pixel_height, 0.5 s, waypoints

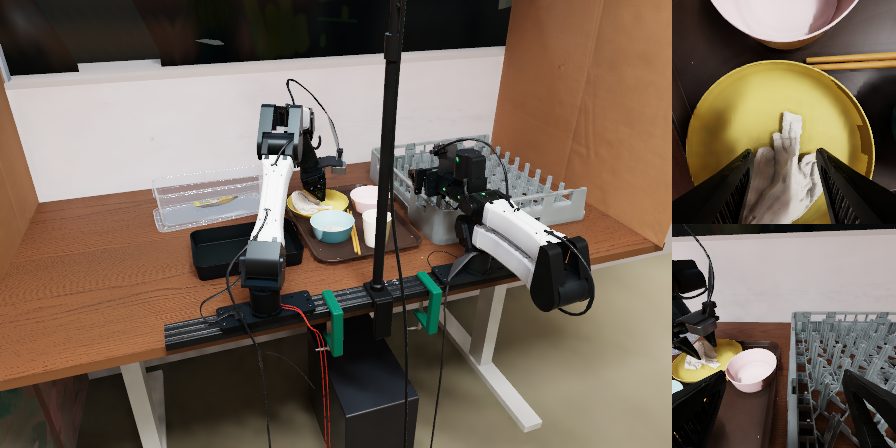R 238 509 1200, -37 7 92, 93 1 37, 91. L -42 626 1316, 32 94 9, 5 8 -100, 49. Camera 688, 0 49 87, 100 0 0

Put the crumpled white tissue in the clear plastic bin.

R427172179 L324203027500503503499
